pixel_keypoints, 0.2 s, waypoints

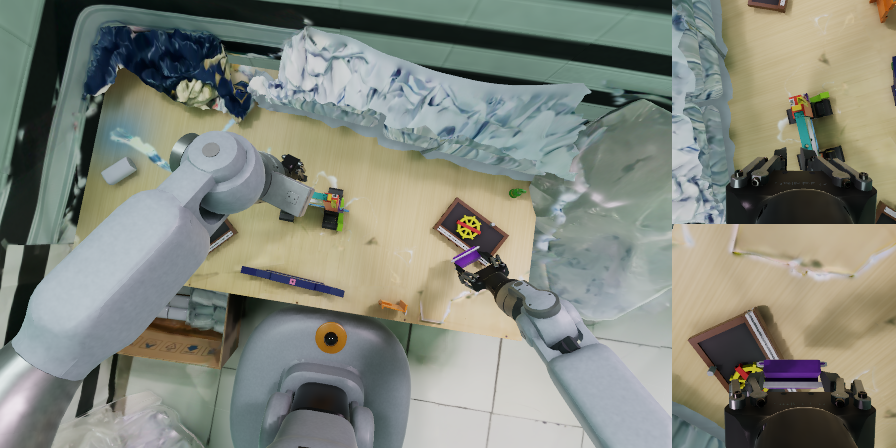R 347 92 897, -13 -32 94, -88 48 3, 65. L -68 -81 696, 22 -6 97, -41 90 15, 17. Camera 987, -1 -6 -100

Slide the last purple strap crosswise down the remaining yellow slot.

R651602533631565531617578527 L445436500464451499469431501
